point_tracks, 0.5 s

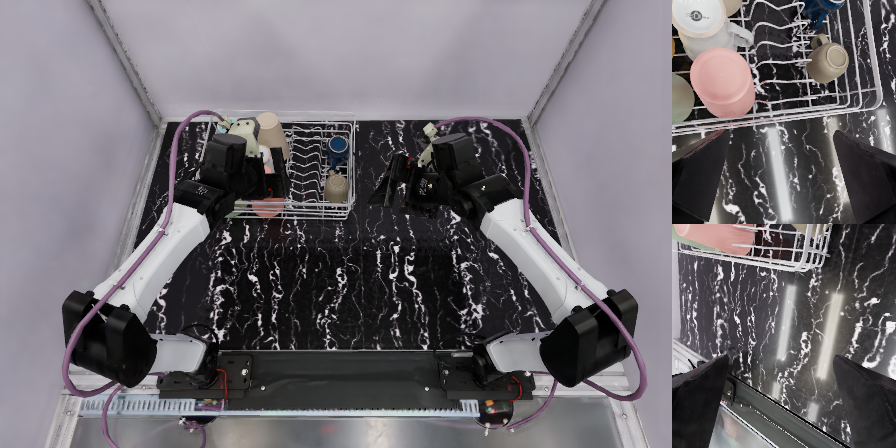R 110 -44 859, -56 -12 82, 80 17 58, 88. L -147 -92 902, 27 -37 89, 96 0 -29, 88. Camera 952, -1 -50 -86
0: (432.9, 207.8, 0.761)
1: (369.6, 197.5, 0.828)
2: (407.3, 207.8, 0.890)
10: (242.4, 198.9, 0.795)
11: (291.3, 180.8, 0.886)
12: (246.3, 182.4, 0.918)

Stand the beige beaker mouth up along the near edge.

10: (248.3, 163.8, 0.842)
11: (288.2, 144.4, 0.937)
12: (243.2, 147.2, 0.956)
